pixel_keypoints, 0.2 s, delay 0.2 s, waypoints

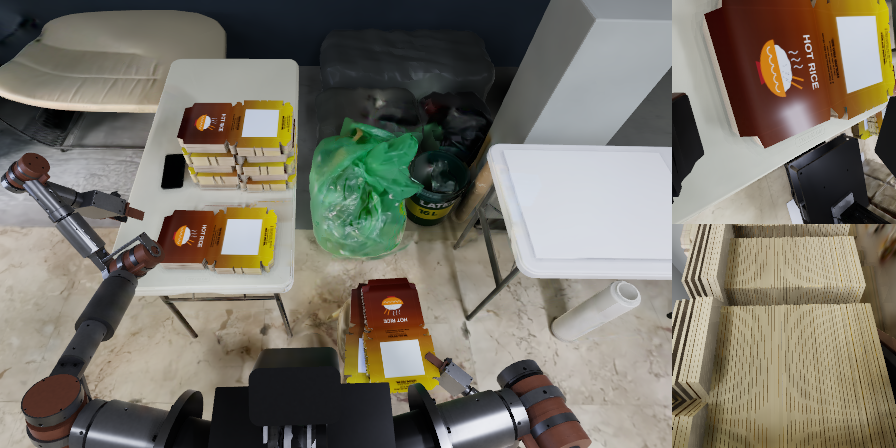R 323 475 1378, -75 -56 35, -3 55 83, 53. L -599 -22 1147, 52 27 81, 85 -7 -52, 72. Camera 1169, 2 -55 -84

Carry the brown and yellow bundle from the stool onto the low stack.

R620737500593700512590703488 L256469501307488501289491501
